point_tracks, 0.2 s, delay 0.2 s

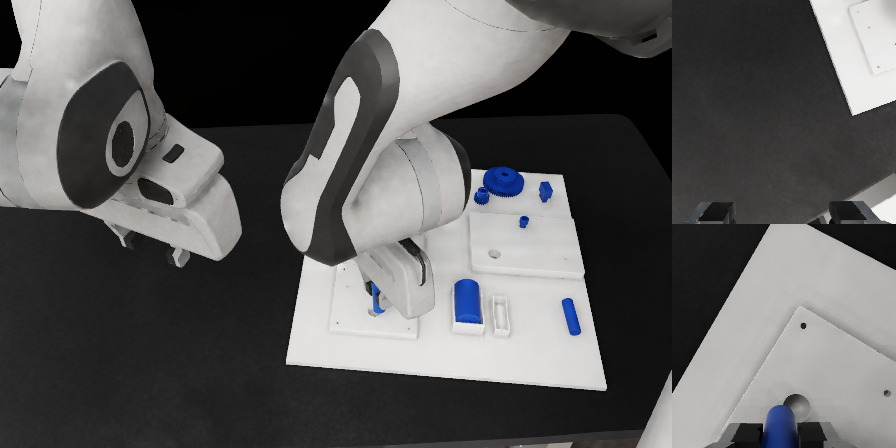R 53 84 836, 7 81 59, -45 -50 74, 15. L -183 22 680, 3 69 73, 91 29 -31, 43. Camera 710, 0 -70 -71
0: (374.9, 212.7, 0.766)
1: (385.7, 299.9, 0.823)
2: (371.5, 283.6, 0.849)
10: (123.8, 154.9, 0.593)
11: (180.3, 254.9, 0.670)
12: (129.4, 236.3, 0.689)

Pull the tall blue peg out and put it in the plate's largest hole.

0: (372.2, 217.0, 0.770)
1: (380.6, 299.4, 0.833)
2: (372.8, 290.1, 0.848)
10: (73.5, 139.4, 0.553)
11: (140.2, 244.9, 0.633)
12: (79.3, 233.4, 0.644)
